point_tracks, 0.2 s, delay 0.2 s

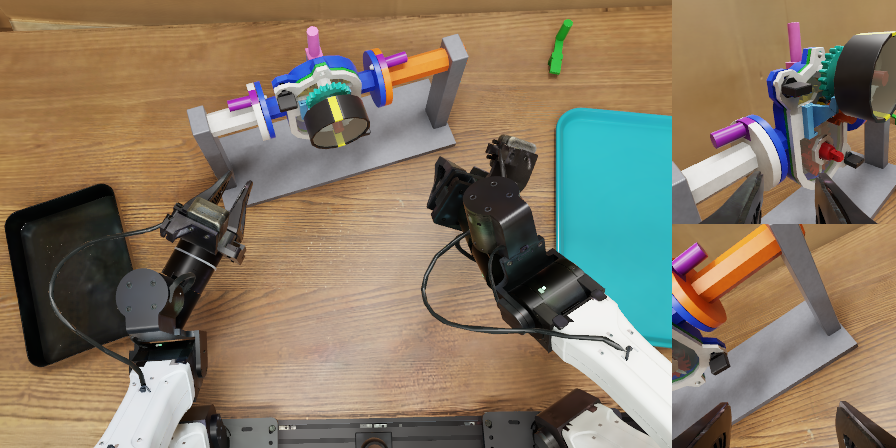R 164 -72 759, -14 -64 75, 91 22 35, 51. L -130 -51 728, 43 -88 20, 90 44 -3, 26. Camera 908, -2 -33 -94
0: (487.6, 228.2, 0.669)
1: (434.8, 163.8, 0.746)
2: (478.7, 177.0, 0.771)
10: (191.1, 267.8, 0.704)
11: (251.9, 192.7, 0.727)
12: (220.0, 177.3, 0.729)

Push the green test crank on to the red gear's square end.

0: (528.0, 205.2, 0.689)
1: (482.0, 160.3, 0.790)
2: (529.0, 170.9, 0.796)
10: (191.2, 268.0, 0.704)
11: (252.5, 193.0, 0.727)
12: (219.8, 177.2, 0.728)
